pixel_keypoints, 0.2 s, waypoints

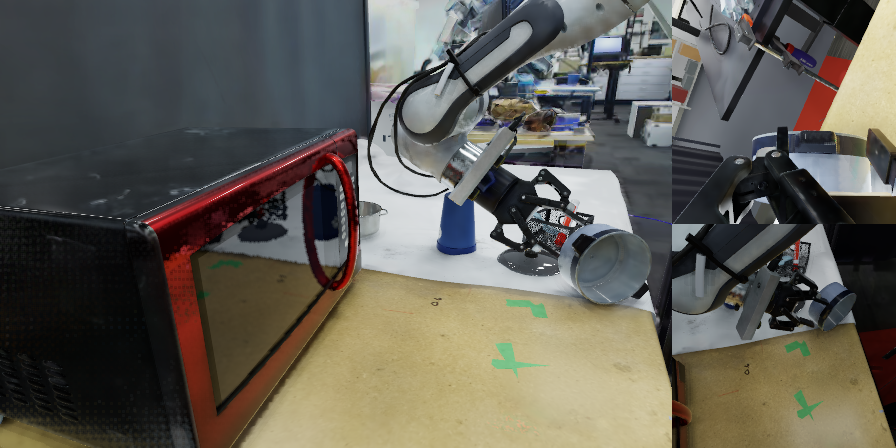R 366 22 699, 71 59 -38, -58 80 17, 60. Camera 394, -4 -94 -35

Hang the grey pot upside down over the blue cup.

R674457489758491490721555493
